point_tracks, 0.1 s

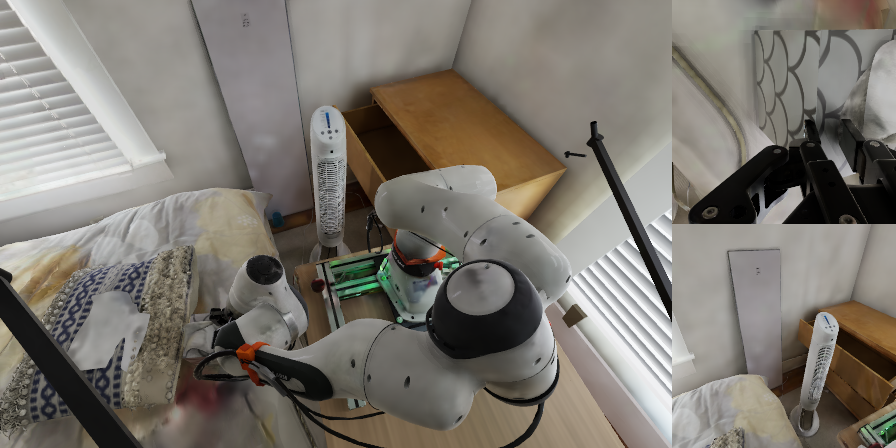R -276 273 823, -42 55 72, -90 -19 -38, 23. Camera 958, 0 -58 -81
0: (241.4, 310.4, 0.737)
1: (240.6, 326.9, 0.831)
2: (223.9, 325.8, 0.815)

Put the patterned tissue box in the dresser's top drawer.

0: (236.9, 304.3, 0.703)
1: (232.0, 321.6, 0.794)
2: (223.9, 321.1, 0.786)
